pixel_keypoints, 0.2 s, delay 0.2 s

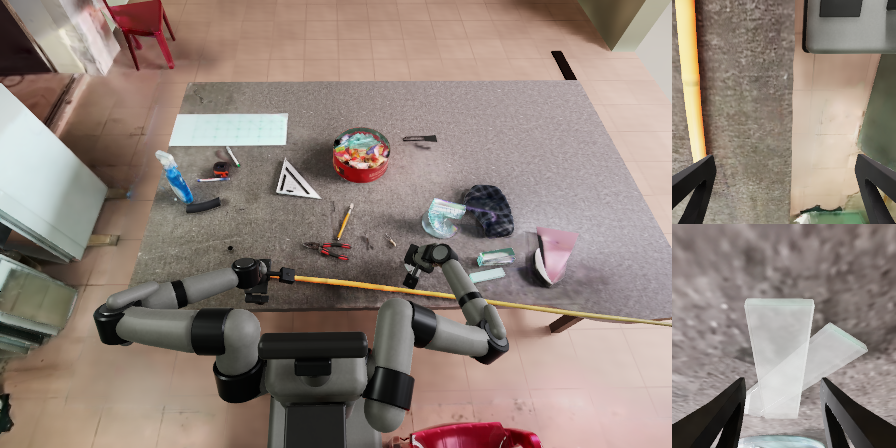R 299 138 1375, 14 28 95, -89 -39 25, 47. L -231 201 1192, -2 55 83, 2 83 -55, 89. Camera 1256, 1 -53 -84

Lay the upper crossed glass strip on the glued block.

R585550502586561506579558498 L419572499424622499427574499
